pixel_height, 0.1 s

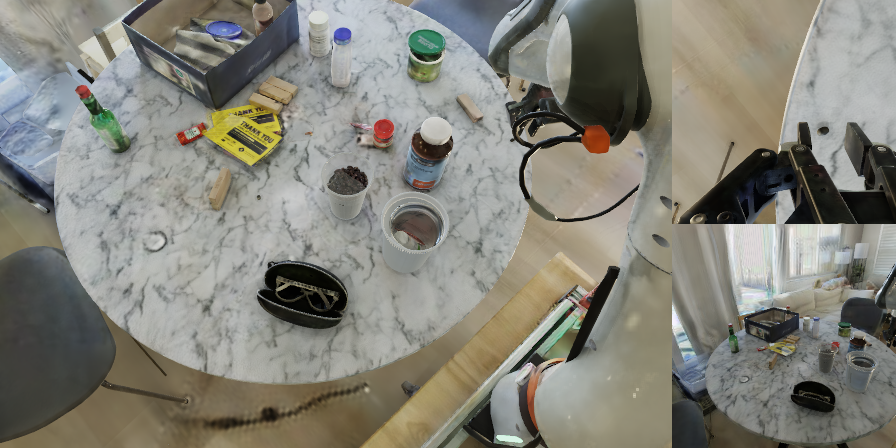R 404 792 622, 0 100 -1, -99 0 -16, 32. Camera 844, 0 89 45, 100 0 0

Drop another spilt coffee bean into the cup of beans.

R517134030502499500501
